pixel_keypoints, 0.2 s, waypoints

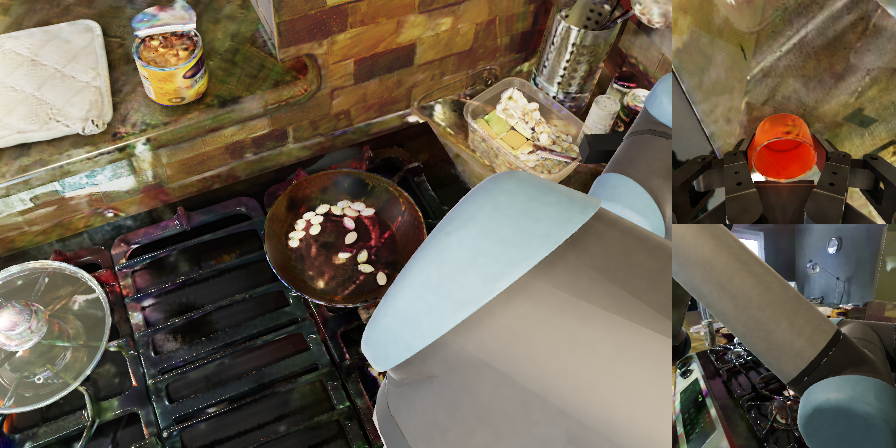R 342 43 902, 0 56 83, 100 -4 2, 49. Camera 810, 0 -56 -83

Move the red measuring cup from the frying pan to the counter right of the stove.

R791472503747552503769551502
